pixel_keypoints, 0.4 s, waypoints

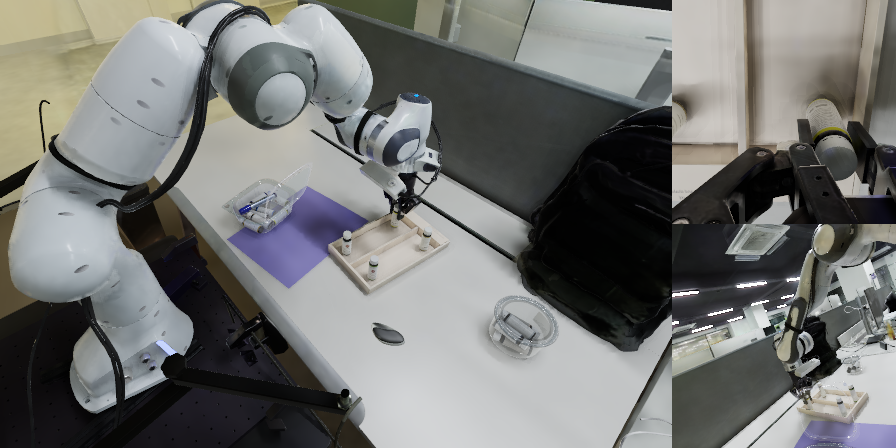R 176 -33 1027, 0 72 70, -57 -57 59, 24. Camera 753, 0 -71 -70

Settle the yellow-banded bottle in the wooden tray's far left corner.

R568430489565483497560478483
